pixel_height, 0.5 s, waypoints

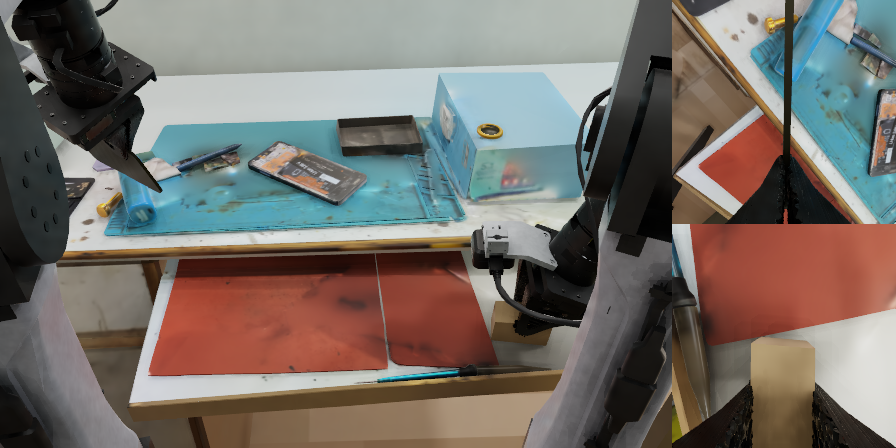R 199 493 411, -34 94 4, 14 1 99, 31. L -234 316 499, -5 95 32, 58 -23 78, 4. Camera 522, -2 65 76, 100 2 0

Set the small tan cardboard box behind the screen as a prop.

R528304062495500503497 L120147206500500500496
